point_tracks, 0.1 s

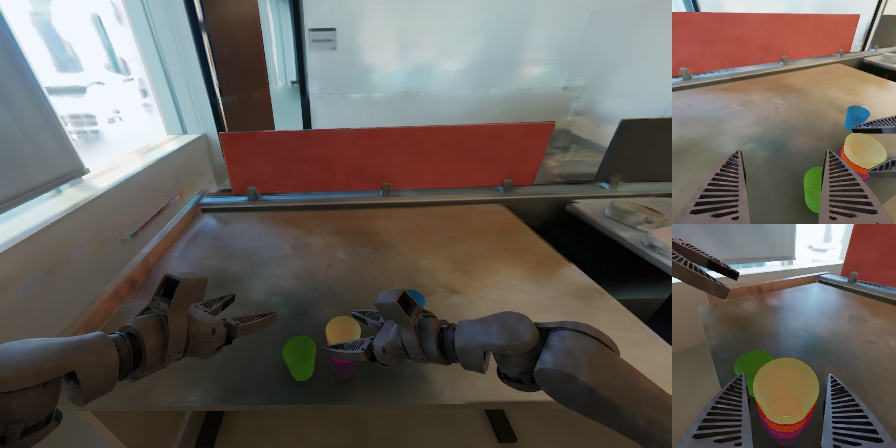R 17 241 607, -68 21 70, 57 -44 69, 100. L -178 175 569, 38 5 92, 90 21 -38, 105. Base. Camera 668, -2 -85 -52
0: (387.2, 335.7, 0.523)
1: (327.8, 352.2, 0.566)
2: (357.6, 313.7, 0.649)
10: (204.0, 324.4, 0.458)
11: (275.6, 317.5, 0.545)
12: (229.0, 298.4, 0.593)
base: (0.000, 0.000, 0.000)

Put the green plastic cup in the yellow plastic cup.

0: (387.8, 332.4, 0.518)
1: (327.1, 350.7, 0.558)
2: (358.5, 310.4, 0.645)
10: (203.8, 324.4, 0.458)
11: (275.9, 317.7, 0.545)
12: (228.7, 298.2, 0.593)
